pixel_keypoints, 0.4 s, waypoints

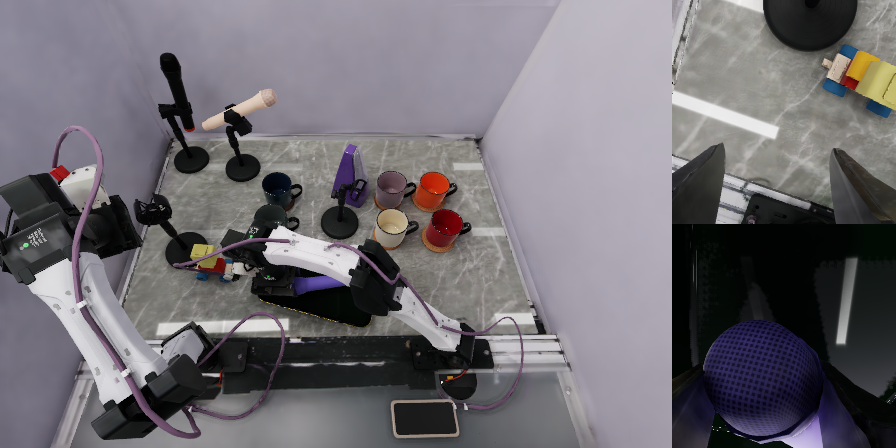R -115 162 835, 3 53 84, 6 -84 53, 49. L -426 32 630, -25 -12 96, 93 -29 20, 52. Camera 858, 2 -51 -86

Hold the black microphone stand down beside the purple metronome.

R450568499460603513461587486 L254555480290523479256551471
